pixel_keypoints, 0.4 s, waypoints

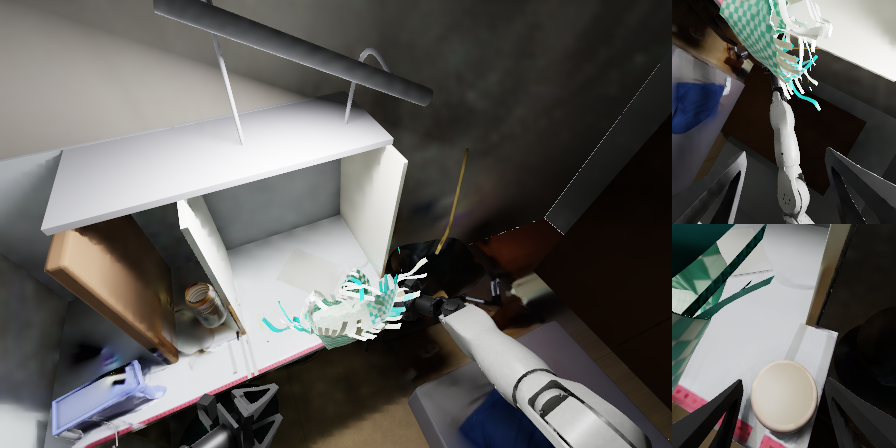R 212 245 1030, -63 -7 77, 66 -57 49, 70. L -118 342 570, 68 -24 69, -4 -96 -29, 69. Base. Camera 958, 0 -67 -74

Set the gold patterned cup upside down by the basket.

R591620495552621492569592498 L377840500436739499441798502 B500500500
